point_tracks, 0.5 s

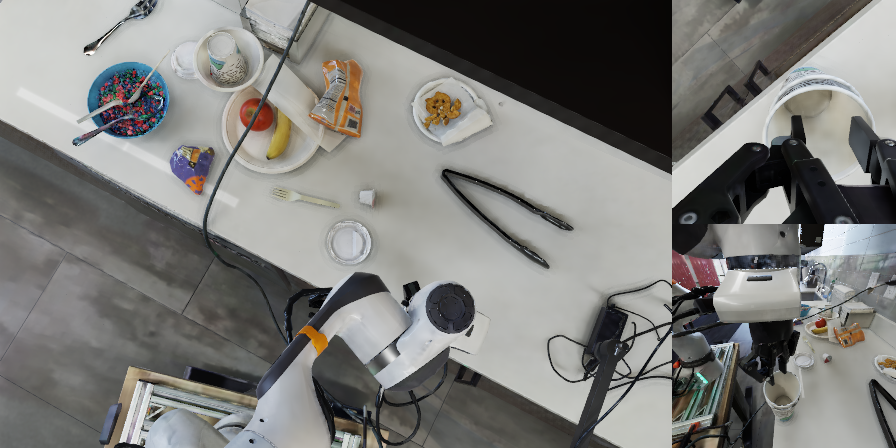R 154 183 1213, 0 21 98, -36 -91 19, 38. Camera 1392, 1 -20 -98
0: (427.5, 318.2, 1.095)
1: (424.6, 337.2, 1.207)
2: (412.7, 307.9, 1.218)

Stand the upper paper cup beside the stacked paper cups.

0: (431.4, 316.8, 1.094)
1: (427.7, 335.6, 1.206)
2: (415.8, 306.1, 1.216)
